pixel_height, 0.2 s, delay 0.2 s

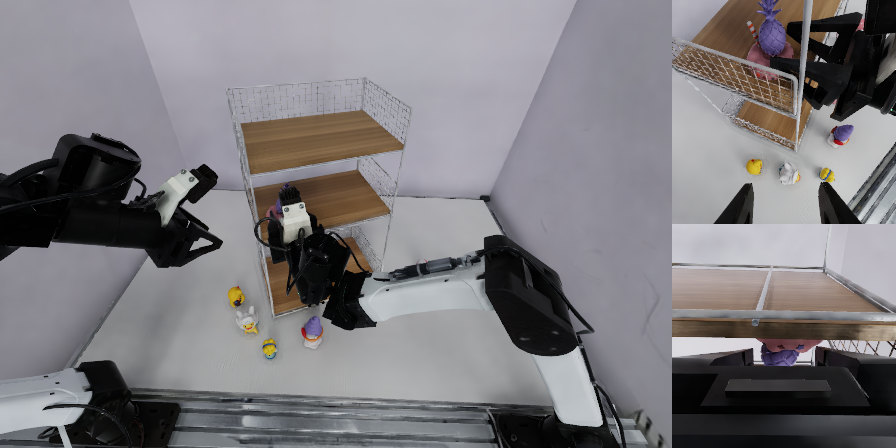R -92 385 466, -37 -12 92, -93 3 -37, 49. L -204 351 360, 51 66 55, 70 4 -71, 41. Camera 672, 2 66 75, 100 -2 0

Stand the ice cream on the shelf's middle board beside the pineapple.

R300236286499502503506 L208237321500500500501
